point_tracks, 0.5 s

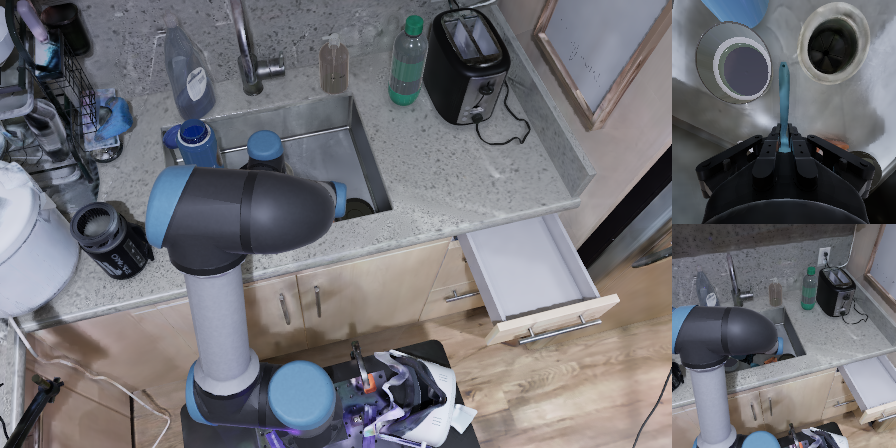R -153 -29 1383, 0 49 87, 72 -60 34, 10. Camera 1251, 0 -49 -87
0: (273.0, 187.9, 1.279)
1: (273.4, 216.5, 1.378)
2: (282.2, 209.7, 1.389)

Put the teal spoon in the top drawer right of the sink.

0: (312.6, 158.6, 1.241)
1: (310.3, 187.2, 1.345)
2: (317.5, 184.3, 1.349)
